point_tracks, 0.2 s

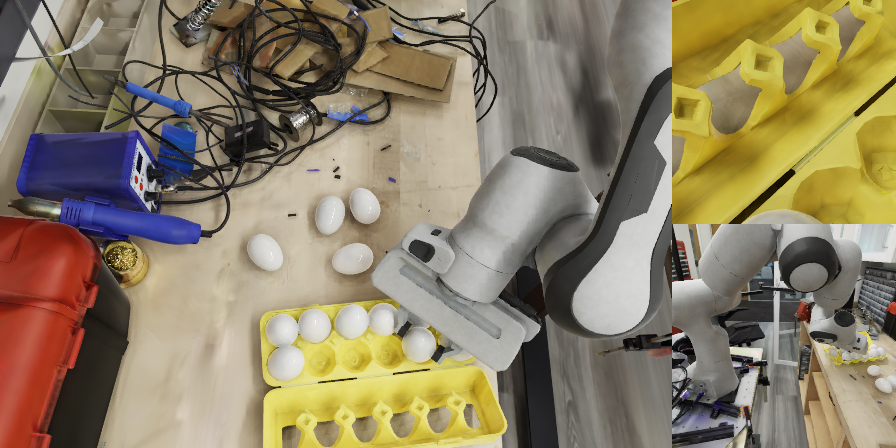R 114 155 655, -40 80 45, -80 -54 26, 44. Camera 711, 1 -45 -89
0: (468.2, 272.5, 0.601)
1: (442.2, 355.5, 0.647)
2: (401.6, 326.2, 0.664)

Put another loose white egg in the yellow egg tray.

0: (470.7, 272.1, 0.601)
1: (443.7, 354.2, 0.647)
2: (405.6, 327.0, 0.663)
